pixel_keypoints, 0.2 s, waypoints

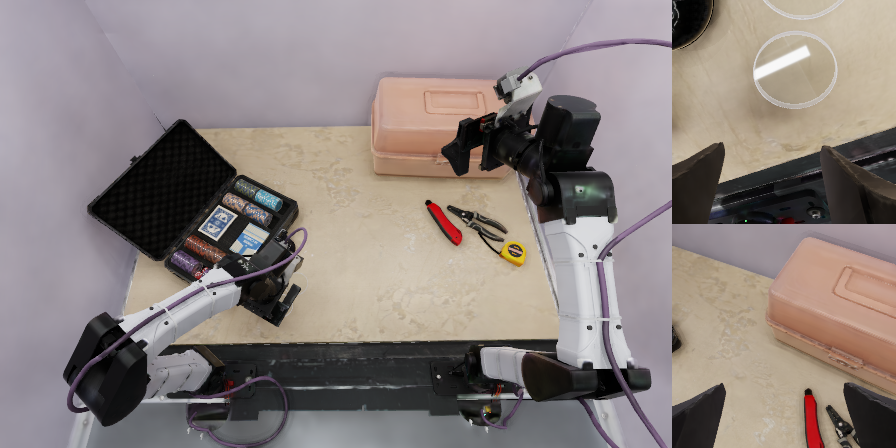R 247 -157 683, -40 -56 72, 90 -38 20, 90. L -172 211 883, 5 35 94, 87 44 -21, 73. Camera 925, -1 -47 -88

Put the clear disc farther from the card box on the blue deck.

R679419500 L420610494452626498423601499
